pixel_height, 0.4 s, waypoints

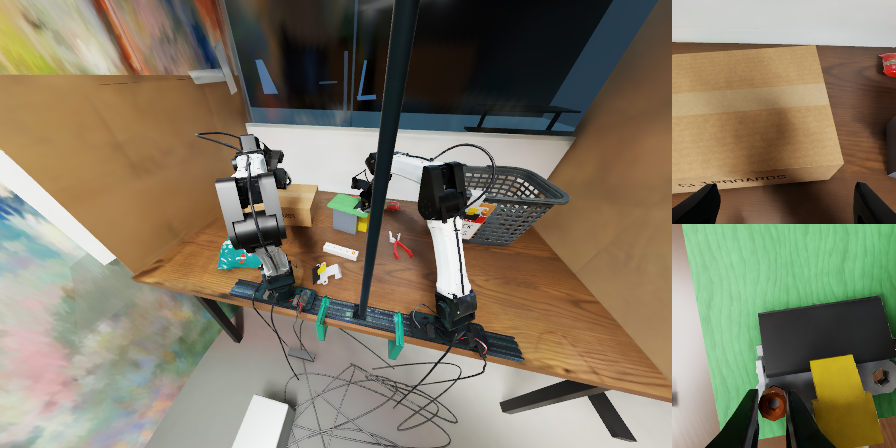R 124 468 693, -28 93 25, 60 -3 80, 15. L -217 344 691, 17 58 80, 98 0 -21, 69. Camera 621, 0 63 78, 100 0 0

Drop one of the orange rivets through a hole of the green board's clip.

R364208150499499501495 L281181278500500499501
